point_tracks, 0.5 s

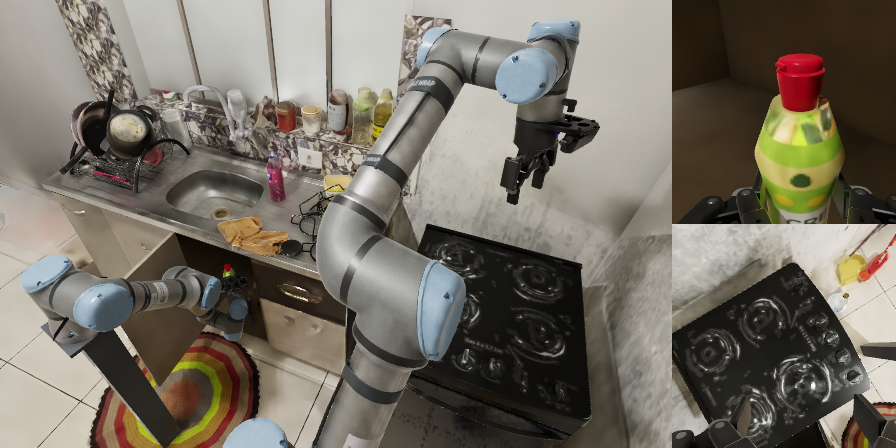R 391 -59 801, 11 83 54, -80 40 -45, 87. L -520 278 1915, -35 -29 89, 93 -25 28, 58. Camera 1628, 0 -75 -66
0: (534.7, 140.8, 0.735)
1: (539.2, 186.6, 0.825)
2: (509.2, 205.4, 0.777)
10: (233.9, 290.7, 1.808)
11: (239.1, 277.8, 1.926)
12: (223.4, 282.3, 1.904)

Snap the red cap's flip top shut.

0: (534.7, 140.8, 0.735)
1: (539.3, 186.5, 0.825)
2: (509.1, 205.5, 0.776)
10: (234.0, 291.9, 1.812)
11: (235.1, 280.1, 1.924)
12: (227.5, 282.4, 1.913)
